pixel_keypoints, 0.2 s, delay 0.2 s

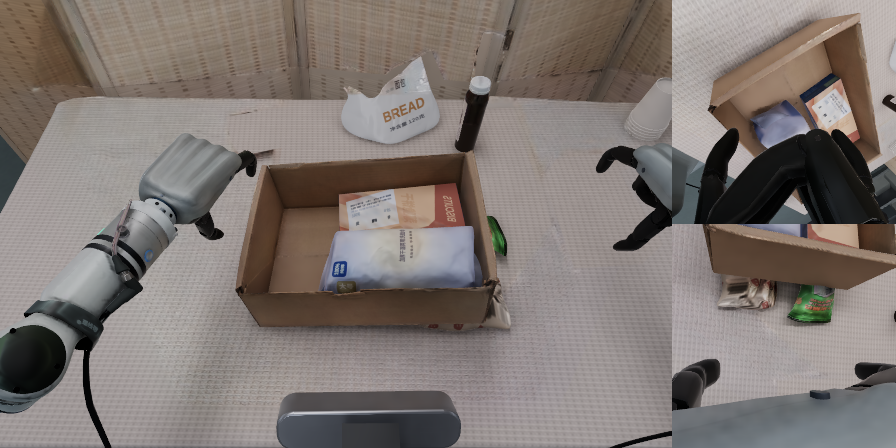R 349 -21 594, -34 34 87, -3 -93 36, 95, tips -7 82 137, -13 160 139, -19 80 84, -35 83 78, -48 85 62. L -136 -29 625, 46 40 79, 43 -88 19, 82, tips 33 81 131, 50 149 138, 34 80 72, 52 83 65, 65 78 56. Camera 713, -3 -59 -81

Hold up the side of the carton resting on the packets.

R851406560775535546753417549 L395385526467420520426507522t500501500i500499500
